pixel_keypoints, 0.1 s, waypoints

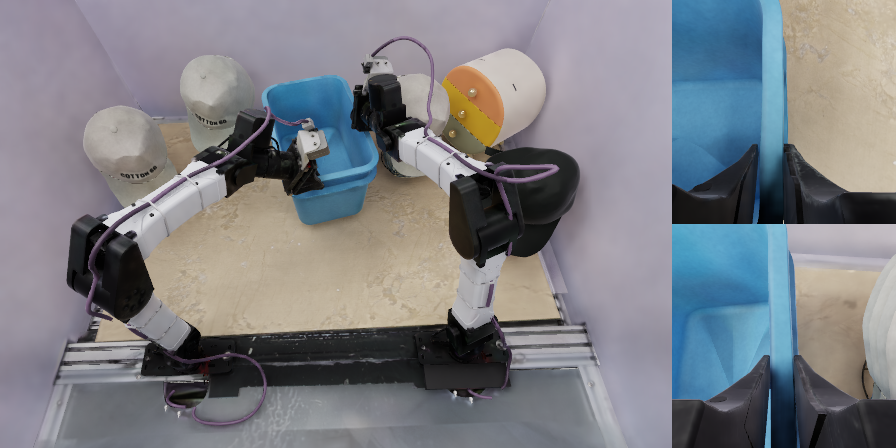R 53 -277 935, -29 -57 77, 96 -12 26, 17. L -36 -96 830, 84 3 54, 24 87 -43, 17. Camera 893, -1 -50 -87

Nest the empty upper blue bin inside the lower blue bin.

R538362501509336498534334505 L433429499488455491481418506
